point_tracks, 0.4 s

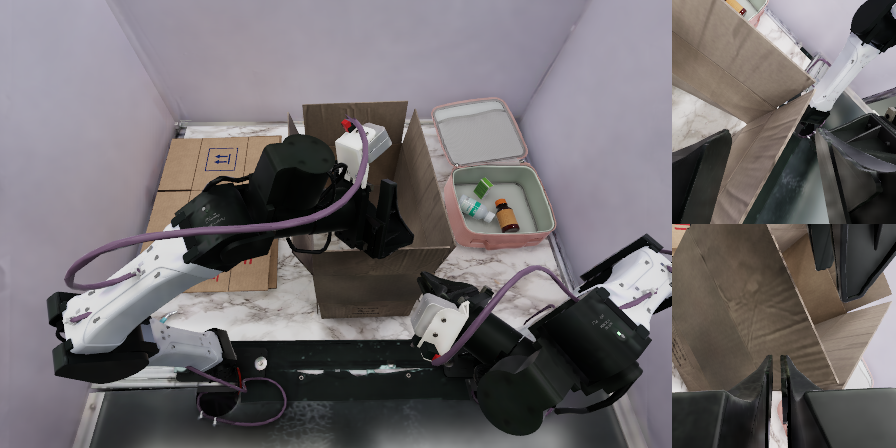R 133 87 517, -65 -50 57, 39 -87 -31, 6. L 82 1 516, 86 -11 50, 50 38 -78, 72. Camera 854, 0 -49 -87
0: (498.3, 336.7, 0.449)
1: (420.5, 288.9, 0.521)
2: (428.5, 275.0, 0.513)
10: (319.9, 234.6, 0.456)
11: (411.2, 237.5, 0.480)
12: (373.2, 213.7, 0.551)

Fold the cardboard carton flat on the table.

0: (514.4, 317.9, 0.410)
1: (429.6, 260.2, 0.471)
2: (445.8, 241.5, 0.461)
10: (301.8, 232.0, 0.443)
11: (388.8, 216.1, 0.485)
12: (347.7, 199.9, 0.543)
